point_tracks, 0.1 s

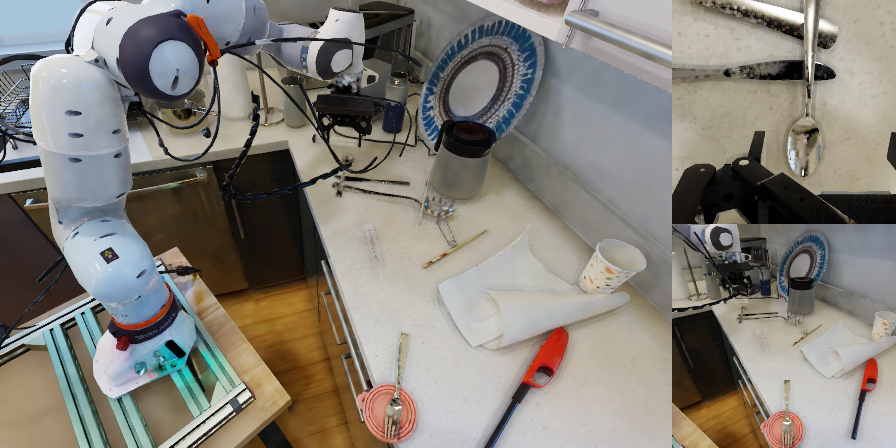R 24 -229 1019, 0 71 70, -98 -12 12, 87. Camera 658, 0 -71 -71
0: (344.9, 105.4, 0.935)
1: (362.6, 146.5, 1.012)
2: (326.1, 143.1, 1.026)

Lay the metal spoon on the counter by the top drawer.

0: (345.1, 110.4, 0.939)
1: (356.1, 150.1, 1.020)
2: (333.1, 147.9, 1.029)
